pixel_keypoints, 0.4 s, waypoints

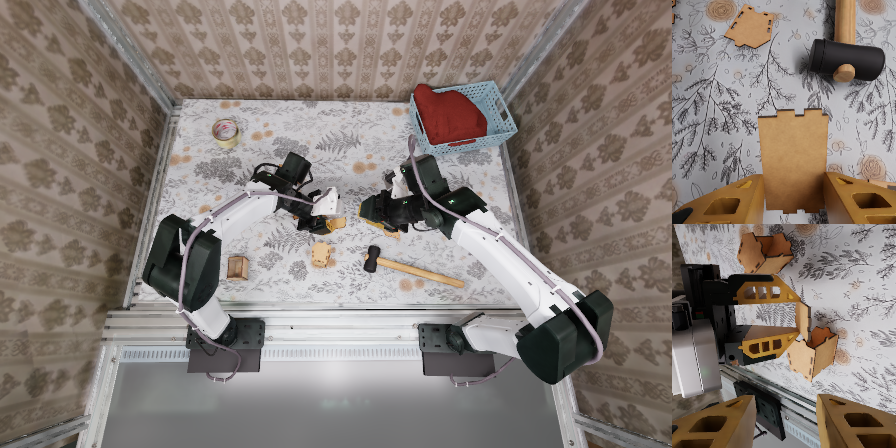R 73 -16 707, -69 12 71, 70 37 62, 29. L -12 -4 801, 69 38 62, -12 90 -42, 30. Camera 850, 1 -33 -94

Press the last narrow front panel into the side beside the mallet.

R564480532518487534529496526 L463469470499506466502486458
